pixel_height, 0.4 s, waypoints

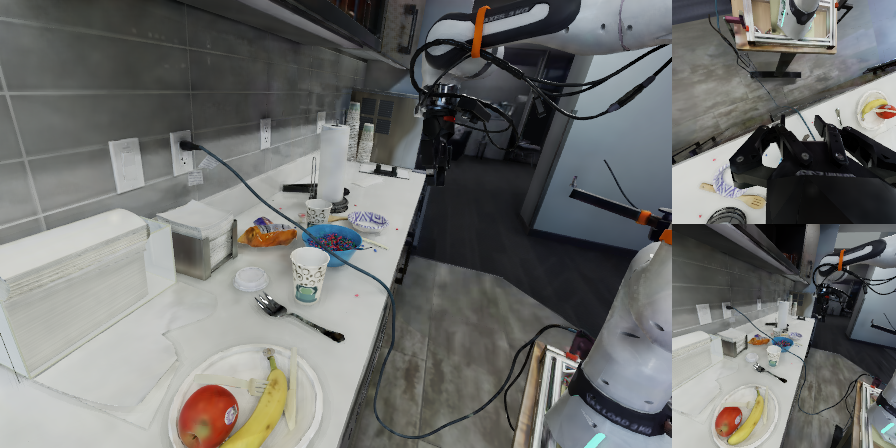R 268 199 761, 10 94 -32, -64 -18 -75, 55. Camera 484, 5 40 91, 99 -11 0

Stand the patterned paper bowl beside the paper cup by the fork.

R417199197499547535468
